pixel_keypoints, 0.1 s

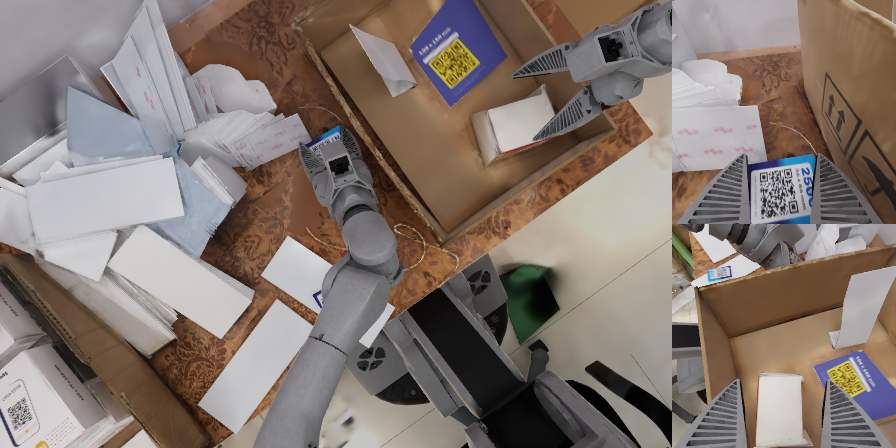R 306 -186 816, -40 18 90, -29 -95 6, 93. L -24 -162 1019, -25 -63 73, 93 -36 2, 77. Camera 1050, 0 -6 -100

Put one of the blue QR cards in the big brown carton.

R759272500706372500683274500 L502428498508364498466388498
